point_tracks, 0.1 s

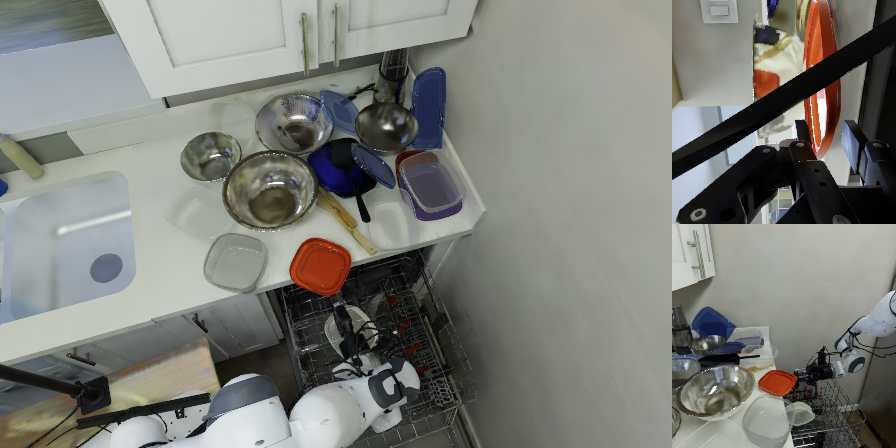R -7 216 1199, -40 -81 43, -3 49 87, 30. Camera 1187, 1 -46 -89
0: (351.6, 341.2, 1.147)
1: (333.9, 298.3, 1.178)
2: (333.4, 304.2, 1.221)

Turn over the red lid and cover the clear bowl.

0: (351.3, 338.6, 1.156)
1: (334.7, 295.7, 1.185)
2: (334.5, 301.3, 1.229)
